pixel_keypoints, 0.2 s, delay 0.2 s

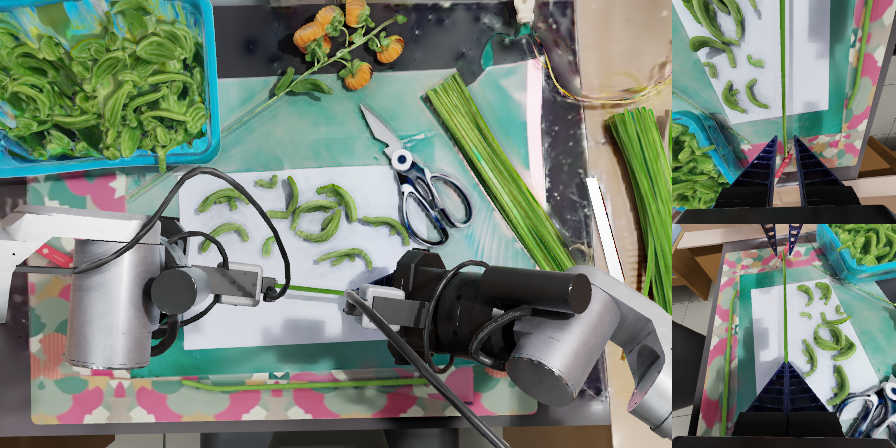R 26 82 969, -70 -5 71, 11 -99 4, 3. L -187 59 941, 1 5 100, -10 99 -5, 26. Camera 1020, 0 -5 -100

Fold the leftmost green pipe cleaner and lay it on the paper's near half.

R604623500522617500524594500 L313579517336609514340543514
